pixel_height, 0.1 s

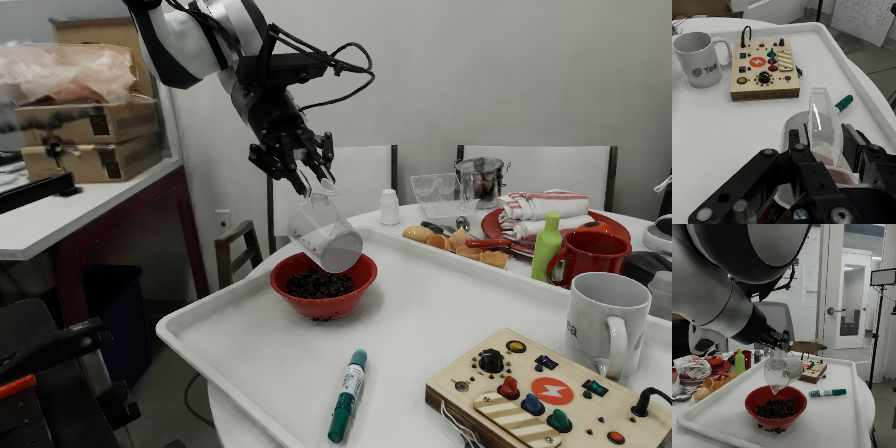R -40 200 606, 43 51 -75, -86 -2 -51, 27. Camera 403, -3 39 92, 100 6 0

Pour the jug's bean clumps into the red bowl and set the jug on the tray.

R301190211525498514473
